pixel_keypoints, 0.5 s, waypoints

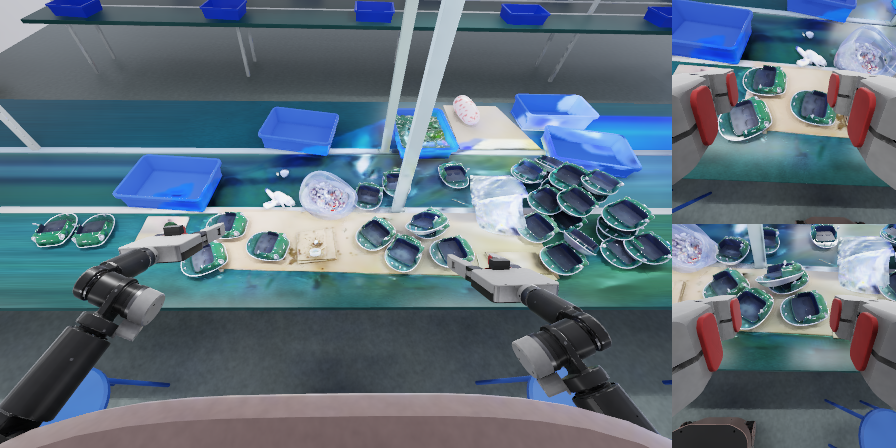R 409 108 875, 1 -15 99, 100 0 -1, 106. L -418 18 905, 0 -20 98, 100 -3 0, 106. Base. Camera 1061, 1 -61 -79

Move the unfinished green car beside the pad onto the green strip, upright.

R655572500612553500656553500 L348523500388508500346510500 B524503505
